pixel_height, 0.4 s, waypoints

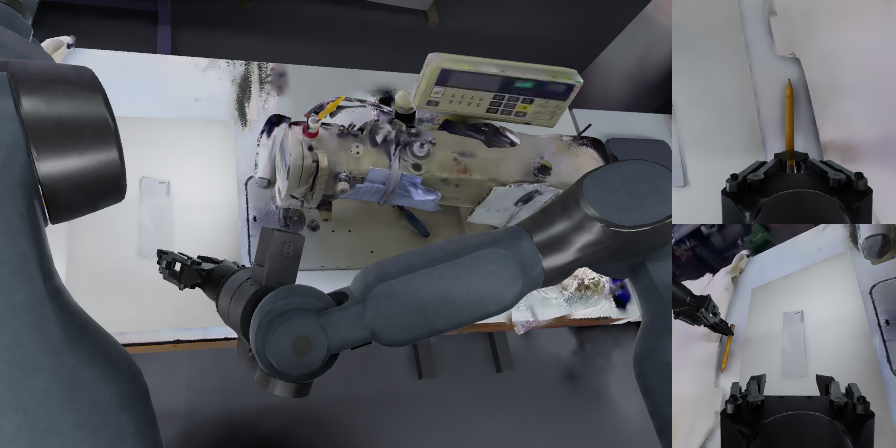R -44 742 287, -46 72 51, 87 47 12, 59. L -259 818 418, 0 100 -2, -100 0 3, 10. Camera 840, 22 88 43, 97 -24 0

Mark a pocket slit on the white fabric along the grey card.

R180256099500499500501 L050183021500500499490
